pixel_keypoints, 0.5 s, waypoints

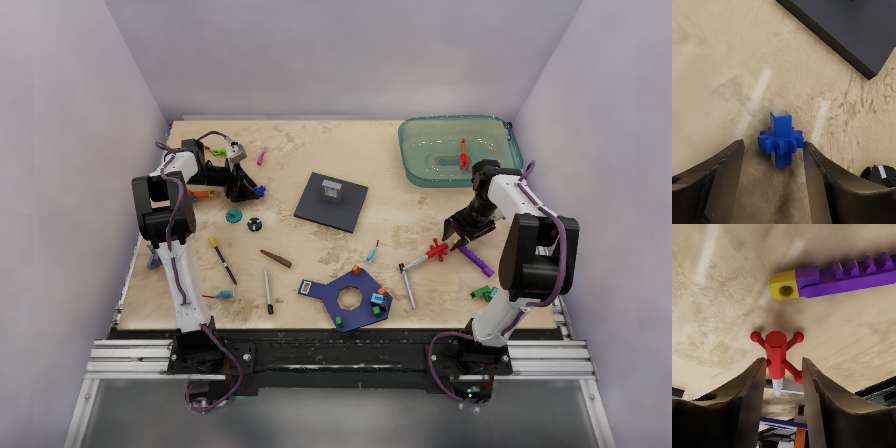R 305 47 998, -5 51 86, 50 76 -42, 32. L -242 -103 1118, 88 2 48, 34 68 -65, 49. Camera 954, 0 -48 -87

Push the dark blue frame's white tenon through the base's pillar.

R630491503608513504622540500 L371443488416457491412439487
